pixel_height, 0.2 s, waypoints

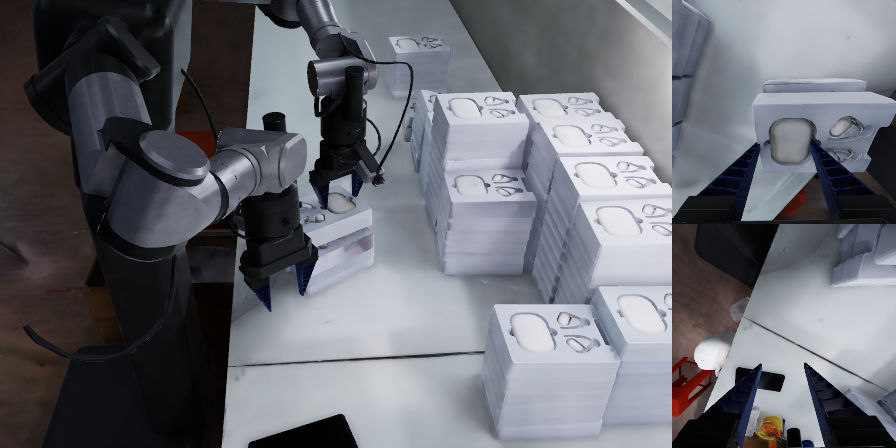R -90 784 783, 1 100 1, 82 -1 57, 63. L 7 801 1082, 0 100 -8, -82 -5 -57, 71. Camera 935, 0 62 78, 100 0 0

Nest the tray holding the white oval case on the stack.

R285298152500500500501 L341204131500501500490
